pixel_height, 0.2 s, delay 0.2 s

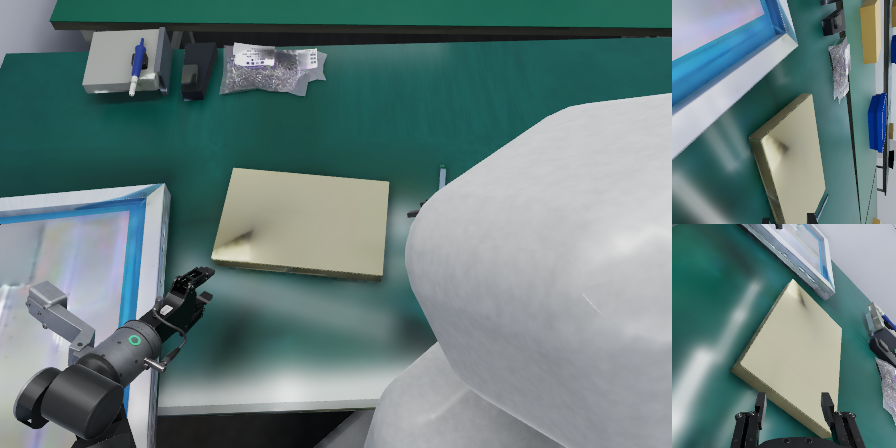R 134 756 422, -89 43 14, -18 -63 76, 52. L -190 733 318, 34 57 75, 24 -82 52, 35. Camera 852, 0 87 50, 100 0 0

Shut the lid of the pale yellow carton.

done
